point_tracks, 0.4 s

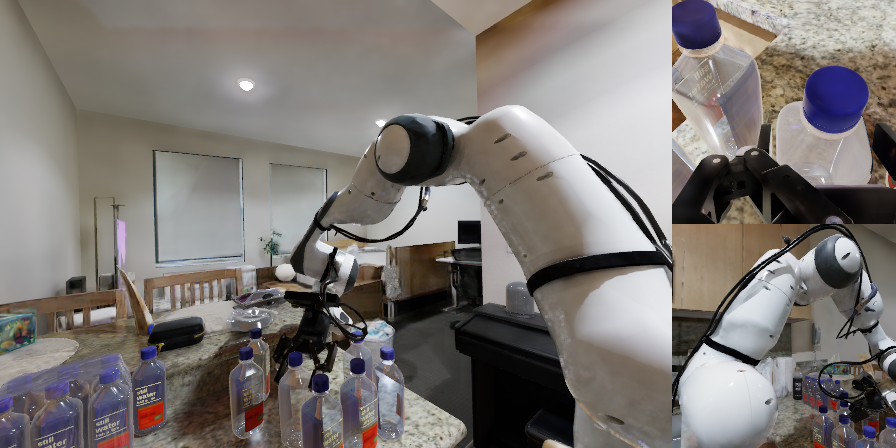R -88 336 557, -25 58 -78, -95 2 32, 74. Camera 455, -3 -100 0
0: (312.0, 333.3, 0.651)
1: (314.5, 388.9, 0.543)
2: (274.1, 381.2, 0.572)

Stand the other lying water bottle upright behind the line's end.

0: (313.4, 320.4, 0.664)
1: (319.1, 372.8, 0.555)
2: (273.9, 365.0, 0.589)
